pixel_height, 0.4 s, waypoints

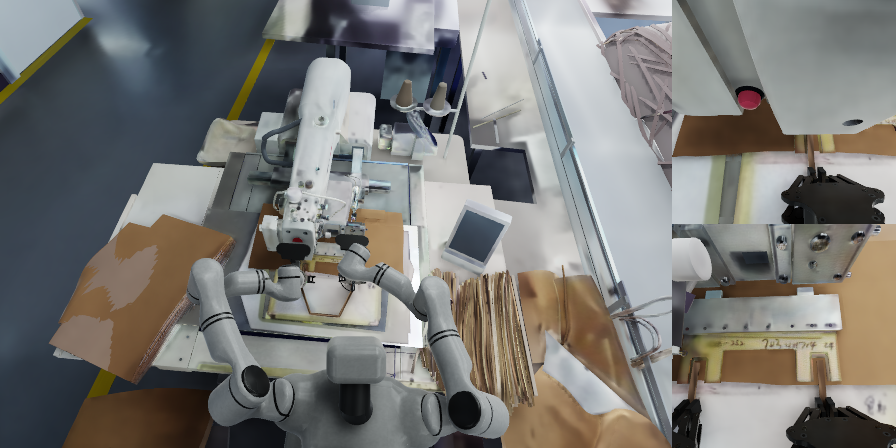R 71 1190 581, 2 97 26, 100 0 -7, 8. L -95 1188 594, 3 89 46, 100 0 -7, 9. Camera 1201, 1 82 57, 100 -1 0

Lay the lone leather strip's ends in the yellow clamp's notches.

R354281018500500500516 L302277021499500500516
